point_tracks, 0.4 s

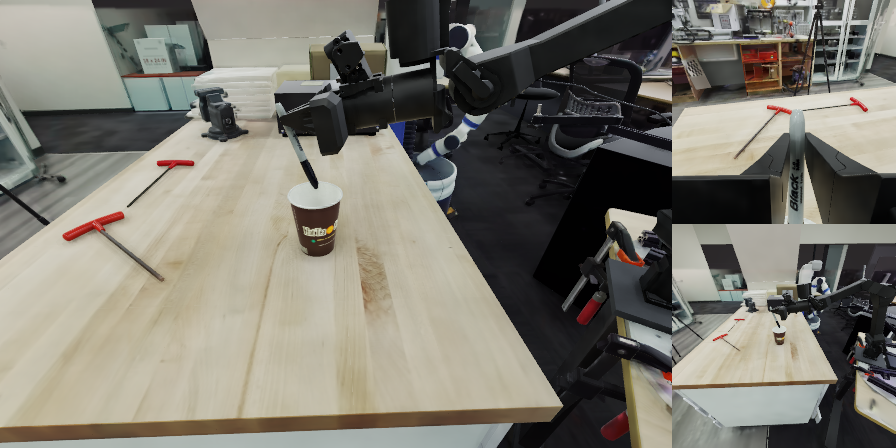R -65 -148 418, -96 7 27, 18 -55 81, 8. Camera 334, -1 -83 -56
0: (375.2, 103.8, 0.387)
1: (286.9, 121.5, 0.407)
2: (293.0, 116.3, 0.430)

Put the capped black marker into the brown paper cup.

0: (375.6, 124.7, 0.401)
1: (291.1, 140.1, 0.424)
2: (295.2, 135.8, 0.441)
